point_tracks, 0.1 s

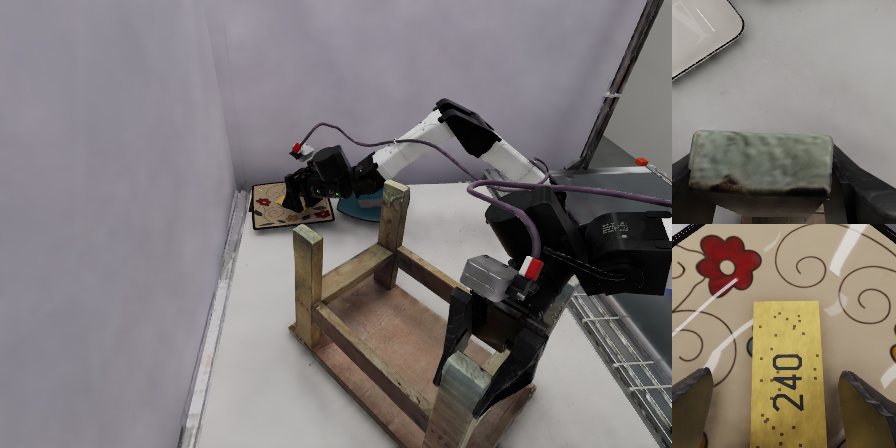R -117 -73 1073, -78 -8 62, 57 -51 65, 61. L 138 184 438, -69 65 -32, -68 -43 59, 48. Camera 644, 0 -79 -61
0: (326.8, 198.8, 0.998)
1: (283.4, 204.3, 1.047)
2: (302.3, 190.3, 1.099)
10: (518.8, 311.8, 0.476)
11: (435.0, 369.6, 0.458)
12: (487.8, 411.1, 0.418)

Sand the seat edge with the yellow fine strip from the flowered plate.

0: (323.9, 203.3, 1.022)
1: (280.9, 208.8, 1.067)
2: (299.3, 194.4, 1.121)
10: (518.8, 311.7, 0.476)
11: (450.6, 381.8, 0.446)
12: (470.1, 397.1, 0.431)
